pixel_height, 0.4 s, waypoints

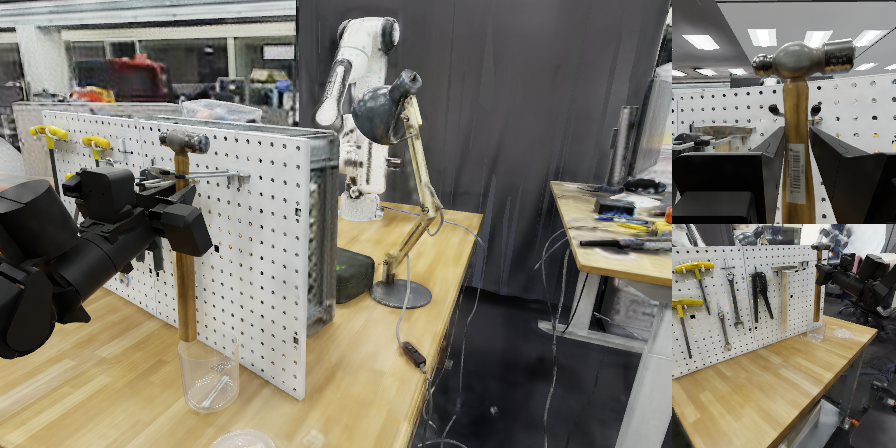R -208 133 559, 39 -36 85, 91 3 -40, 19. Camera 466, 1 30 95, 100 -3 0

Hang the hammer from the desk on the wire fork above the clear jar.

R213184334505500496481
